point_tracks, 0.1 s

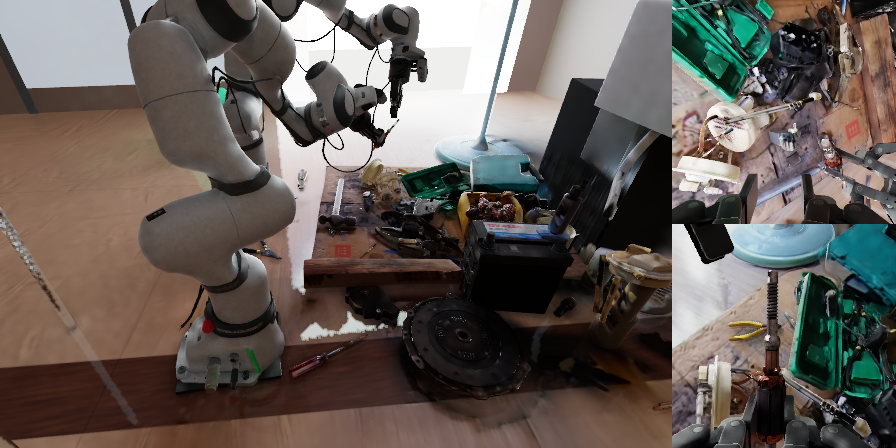R 140 -273 1133, 55 33 77, 63 44 -64, 23. L 201 -388 1193, -15 99 0, -29 -4 -96, 36. Camera 642, 0 -83 -56
0: (360.4, 121.3, 1.042)
1: (373.9, 139.8, 1.147)
2: (382.9, 143.4, 1.120)
10: (398.7, 78.8, 1.193)
11: (392.5, 109.8, 1.166)
12: (394.5, 115.5, 1.219)

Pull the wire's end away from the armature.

0: (360.3, 121.3, 1.042)
1: (376.2, 140.7, 1.140)
2: (380.5, 142.4, 1.127)
10: (399.7, 75.0, 1.162)
11: (389.1, 103.9, 1.129)
12: (387.0, 109.9, 1.175)
